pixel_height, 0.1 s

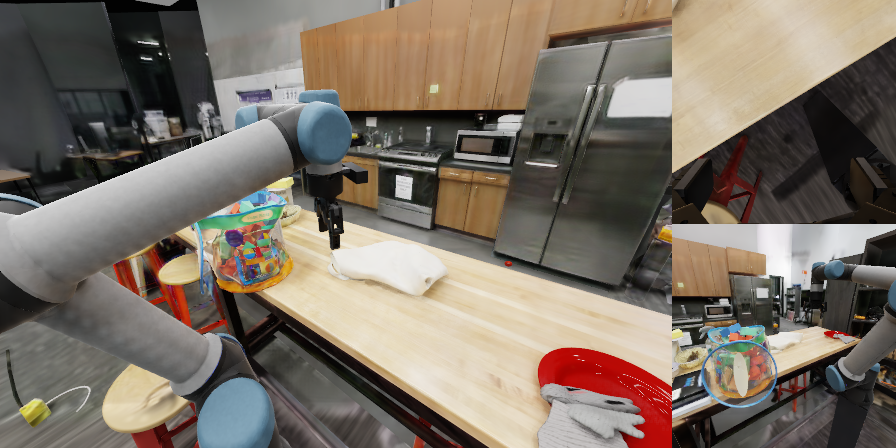R -35 292 548, -1 100 -1, 32 0 -95, 85. Camera 588, -3 43 90, 100 6 0

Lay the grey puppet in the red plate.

R365234293500505500500
